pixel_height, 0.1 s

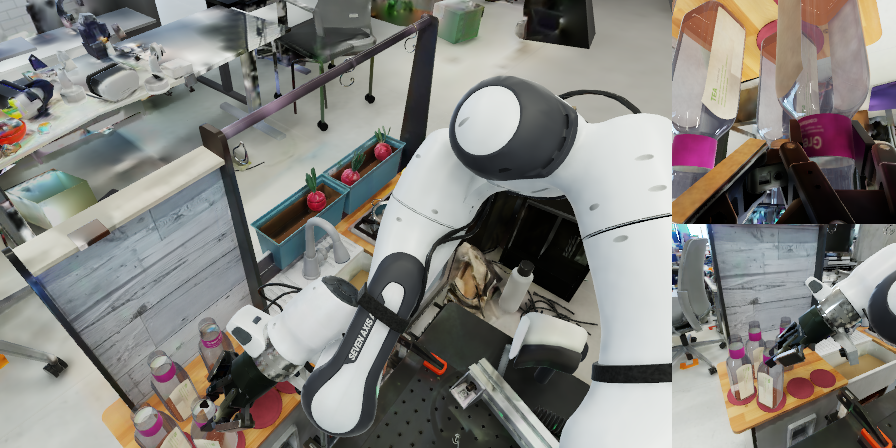R -218 757 296, -68 69 -25, 35 0 -94, 39. Camera 919, 0 71 71, 100 0 0

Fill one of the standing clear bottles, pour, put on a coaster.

R208414161500500500461
